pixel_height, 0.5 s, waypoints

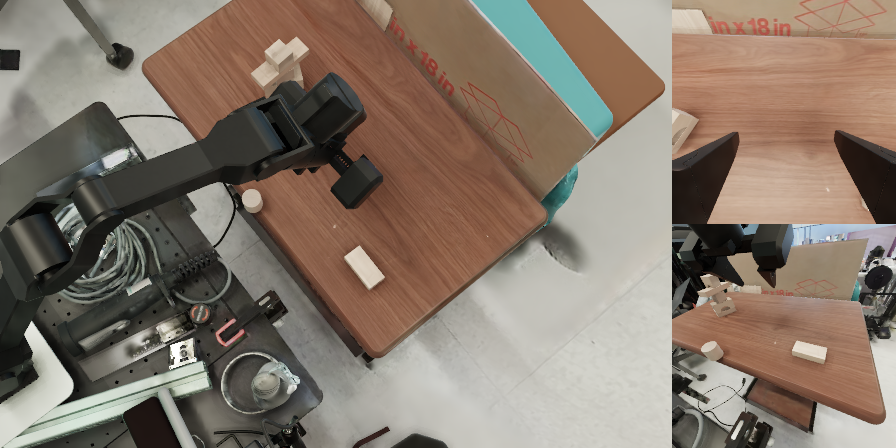R 10 1007 401, 41 84 36, 65 1 -76, 80. Camera 1115, 0 96 27, 100 0 0

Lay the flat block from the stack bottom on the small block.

R365261043502507496501
